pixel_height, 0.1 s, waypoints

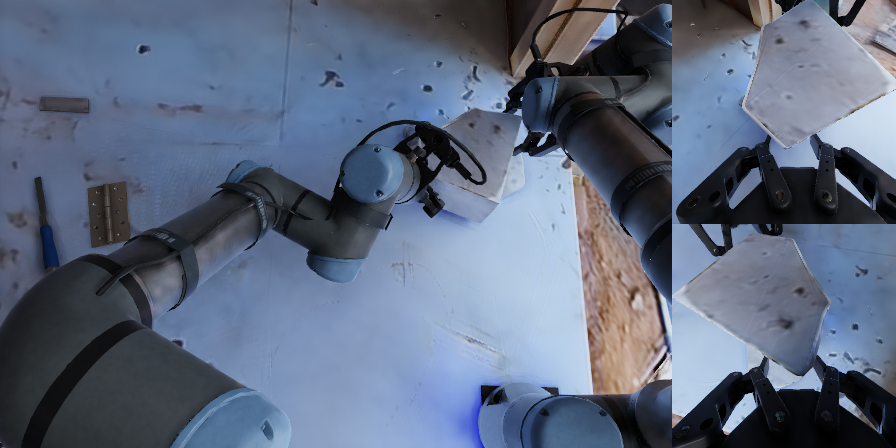R 310 885 437, -49 86 -11, -21 0 98, 70. L 145 880 338, 36 89 29, 63 0 -78, 60. Camera 973, -1 96 29, 100 1 0

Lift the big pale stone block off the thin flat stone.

R506136087501499500501 L417187089501501499501
